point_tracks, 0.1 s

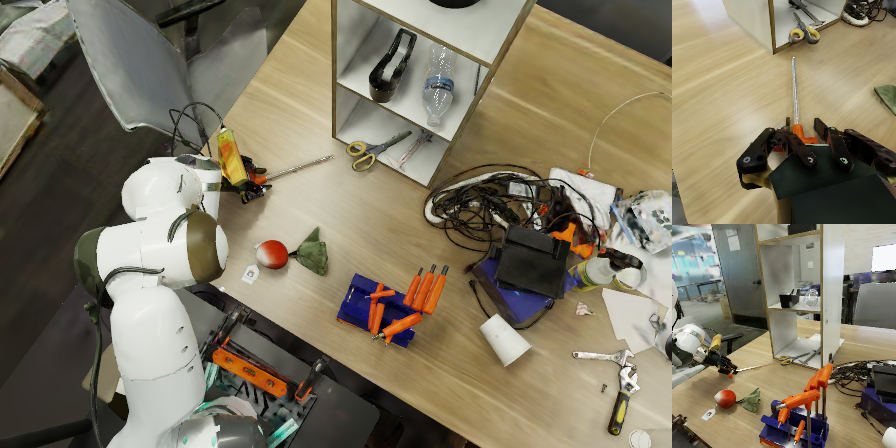R -193 -121 1394, 66 -4 75, 34 91 -25, 42. Camera 1345, 1 -26 -97
0: (228.7, 178.2, 1.304)
1: (261.3, 169.3, 1.402)
2: (268.2, 189.5, 1.387)

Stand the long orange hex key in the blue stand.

0: (229.5, 177.6, 1.316)
1: (261.8, 168.3, 1.413)
2: (268.9, 188.3, 1.398)
